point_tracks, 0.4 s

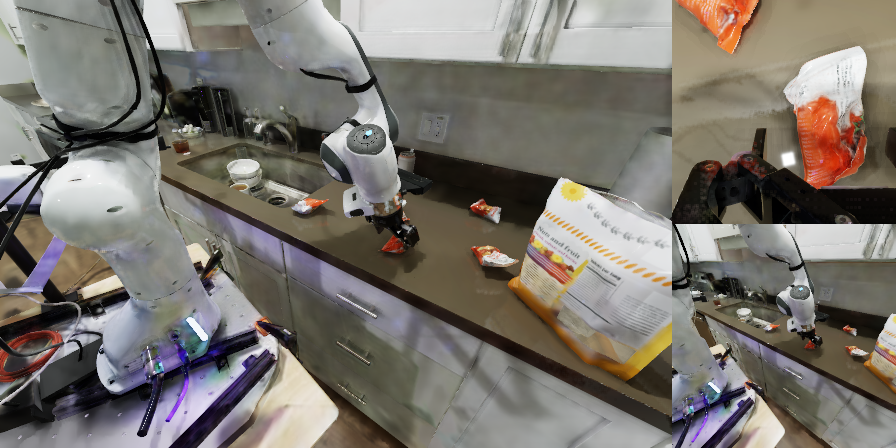R 157 41 727, 31 55 78, 68 44 -58, 87. Camera 481, 0 -82 -57
0: (386.9, 213.5, 0.634)
1: (378.8, 230.4, 0.758)
2: (410.8, 249.1, 0.696)

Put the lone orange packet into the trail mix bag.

0: (387.6, 217.2, 0.639)
1: (386.2, 238.2, 0.749)
2: (405.4, 248.8, 0.710)
